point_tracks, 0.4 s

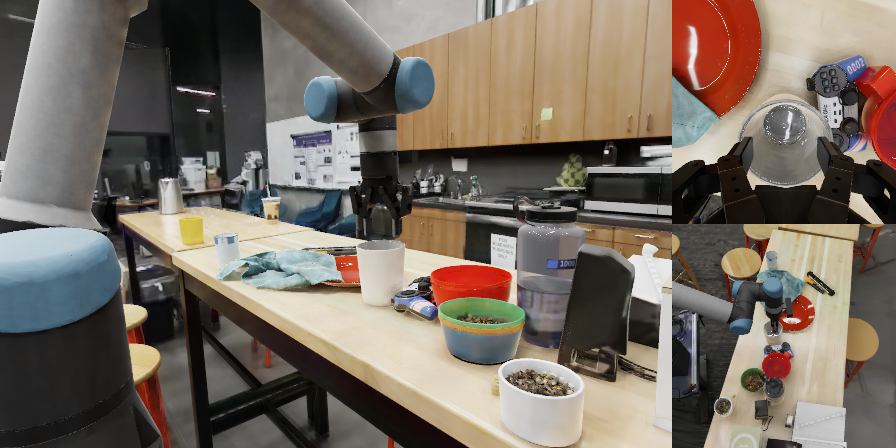R 93 11 826, 6 99 16, 79 5 -62, 57. Camera 291, -5 -99 -15
0: (379.4, 170.0, 0.807)
1: (366.0, 228.6, 0.849)
2: (398.5, 230.8, 0.802)

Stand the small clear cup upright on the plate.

0: (378.0, 181.7, 0.805)
1: (364.7, 239.8, 0.847)
2: (397.1, 242.8, 0.800)
